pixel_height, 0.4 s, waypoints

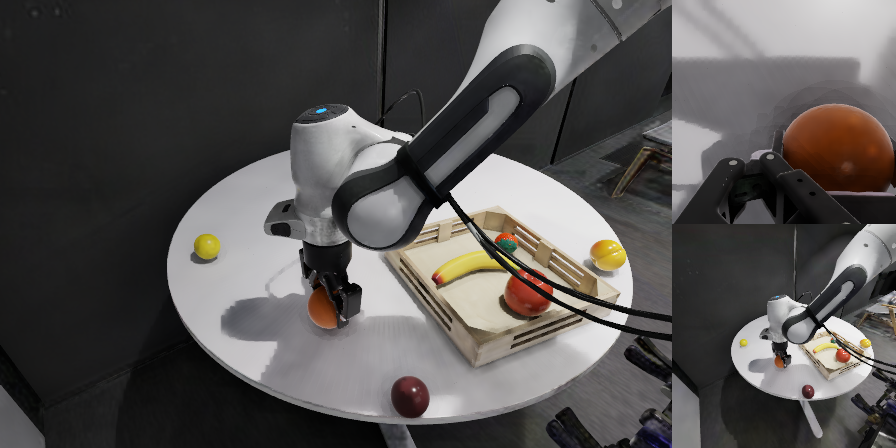R -26 507 486, 0 100 -1, 57 0 -82, 68. Camera 531, -2 56 83, 100 3 0

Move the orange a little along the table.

R331311024500500500520
